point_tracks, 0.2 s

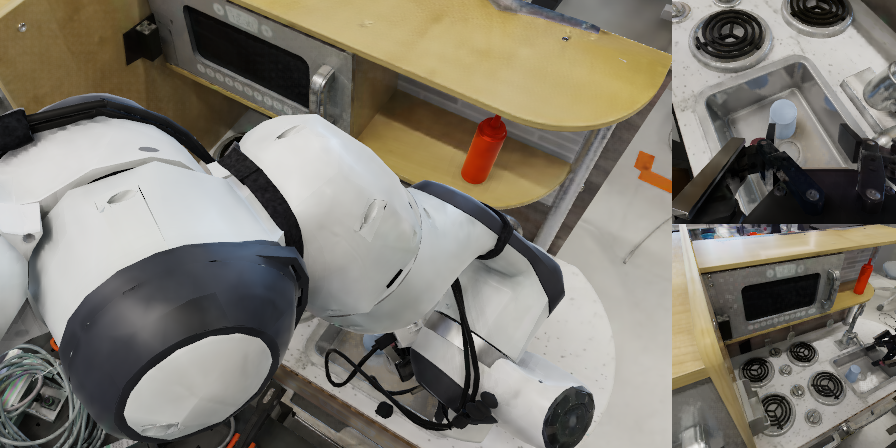R 110 150 909, -33 -12 94, 86 -45 24, 66. Camera 897, 0 -54 -84
0: (453.8, 353.8, 0.797)
1: (387.0, 342.7, 0.899)
2: (436.7, 313.6, 0.920)

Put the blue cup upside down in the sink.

0: (451.5, 353.2, 0.752)
1: (378.8, 341.7, 0.851)
2: (430.1, 311.4, 0.875)
